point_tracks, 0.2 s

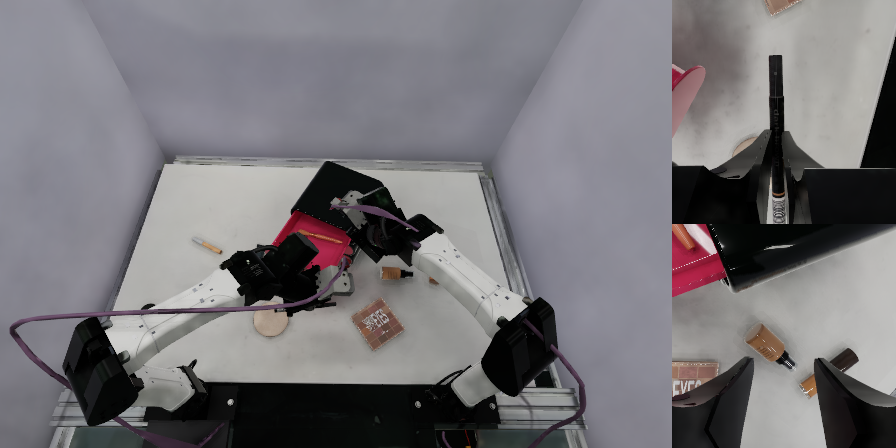R 106 42 877, -16 -4 99, 68 -73 8, 44. L -55 184 804, 53 40 75, 13 83 -54, 10. Camera 938, 3 -55 -84
0: (394.3, 246.0, 0.759)
1: (369.9, 250.6, 0.874)
2: (387.1, 231.7, 0.880)
10: (277.5, 291.0, 0.714)
11: (312.4, 310.9, 0.796)
12: (311.1, 298.5, 0.812)

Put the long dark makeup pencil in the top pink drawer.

0: (402.6, 250.9, 0.766)
1: (376.5, 252.5, 0.882)
2: (398.0, 234.9, 0.886)
10: (272.5, 275.6, 0.687)
11: (310.2, 296.9, 0.768)
12: (309.7, 288.3, 0.779)
